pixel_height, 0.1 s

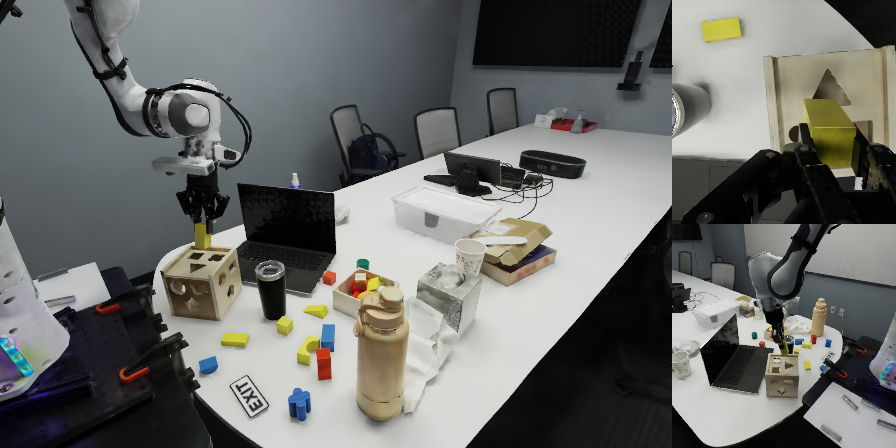R -339 399 811, -8 97 -22, -97 -2 26, 29. Camera 629, -1 44 90, 100 2 0

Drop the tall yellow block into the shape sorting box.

R198227224495495500471
